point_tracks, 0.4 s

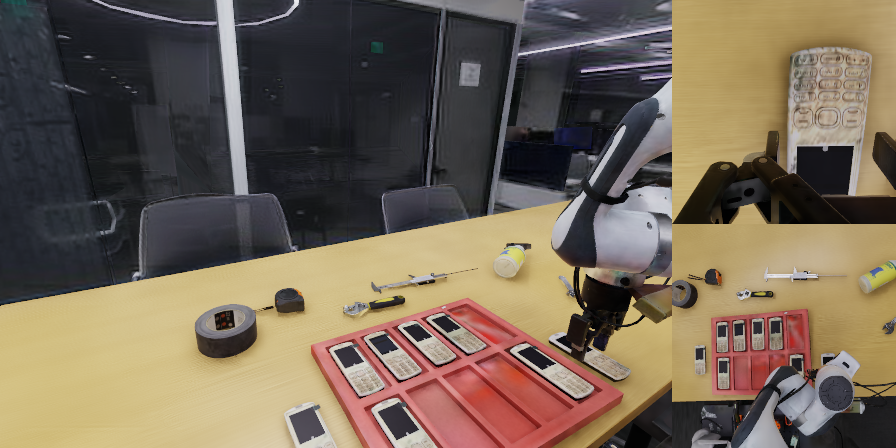R 515 260 664, 0 95 31, -91 12 -40, 68. Camera 473, 0 -95 -31
0: (603.9, 300.0, 0.627)
1: (601.3, 345.9, 0.682)
2: (575.4, 358.0, 0.647)

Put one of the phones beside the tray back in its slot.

0: (605.8, 293.1, 0.622)
1: (599.4, 341.6, 0.672)
2: (580.9, 349.9, 0.647)
